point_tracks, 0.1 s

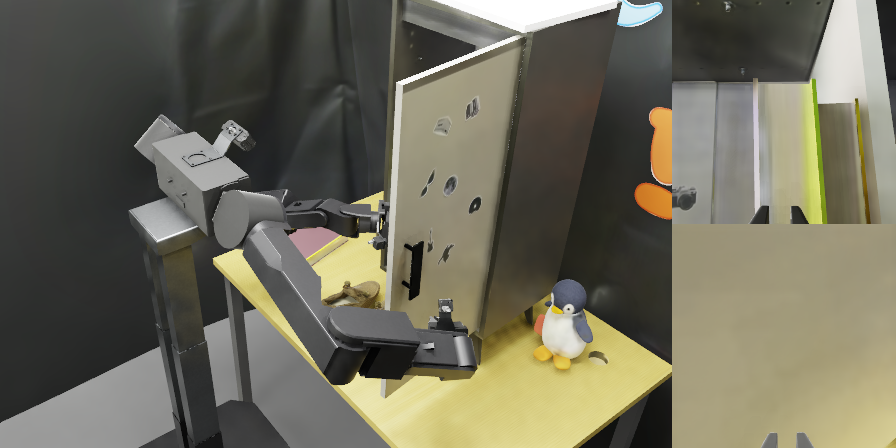R 216 215 1515, -10 -38 92, 99 -6 9, 7. L 196 1 1758, 100 6 1, -6 82 57, 8. Camera 1394, 0 -83 -56
0: (447.6, 351.4, 1.405)
1: (427.9, 321.8, 1.514)
2: (439.7, 321.0, 1.516)
10: (365.7, 221.6, 1.757)
11: (411.7, 229.0, 1.766)
12: (413.0, 220.1, 1.750)

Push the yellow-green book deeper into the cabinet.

0: (447.5, 351.5, 1.405)
1: (428.0, 321.8, 1.514)
2: (439.4, 321.0, 1.516)
10: (365.7, 222.0, 1.759)
11: (411.6, 229.3, 1.769)
12: (413.0, 220.2, 1.752)
